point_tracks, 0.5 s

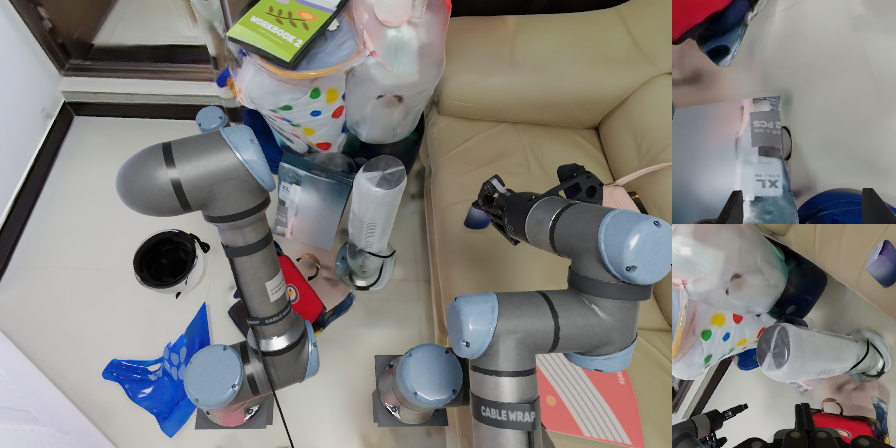R 258 -36 740, -24 -20 95, 51 81 30, 0. L -291 -153 1327, 7 35 93, -91 -36 21, 79. Camera 1492, 2 -49 -87
0: (525.3, 216.2, 0.626)
1: (478.0, 199.2, 0.737)
2: (482.6, 208.4, 0.743)
10: (233.8, 157.3, 1.215)
11: (231.9, 170.9, 1.337)
12: (258.6, 181.4, 1.317)

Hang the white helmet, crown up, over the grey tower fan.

0: (525.3, 216.3, 0.626)
1: (478.0, 199.2, 0.737)
2: (482.6, 208.5, 0.743)
10: (197.8, 207.4, 1.281)
11: (197.0, 216.5, 1.400)
12: (224.9, 222.1, 1.390)
